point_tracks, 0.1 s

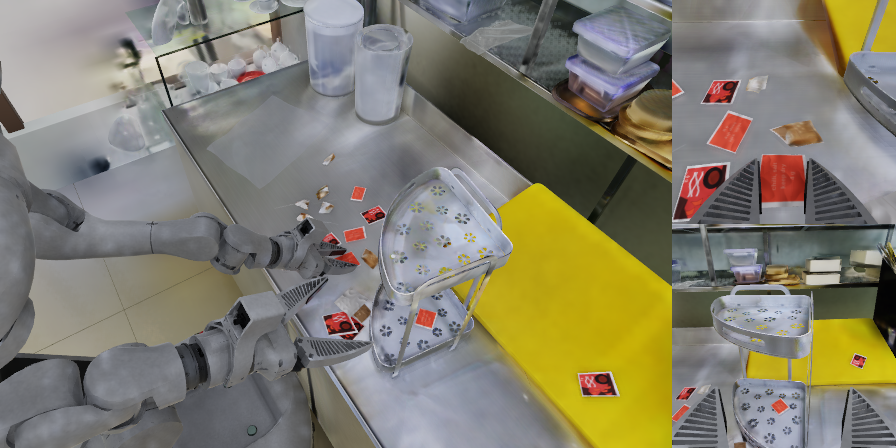R 11 141 743, 78 -14 61, 53 68 -51, 119. L 25 88 1172, 67 12 73, 49 67 -56, 45. Camera 983, 0 -63 -78
0: (278.1, 335.3, 0.670)
1: (320.7, 280.7, 0.778)
2: (367.9, 349.2, 0.707)
10: (311.8, 255.9, 1.084)
11: (352.7, 268.9, 1.154)
12: (339.6, 250.1, 1.190)

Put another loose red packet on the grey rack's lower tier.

10: (311.6, 255.1, 1.086)
11: (351.8, 267.0, 1.157)
12: (340.1, 250.0, 1.190)
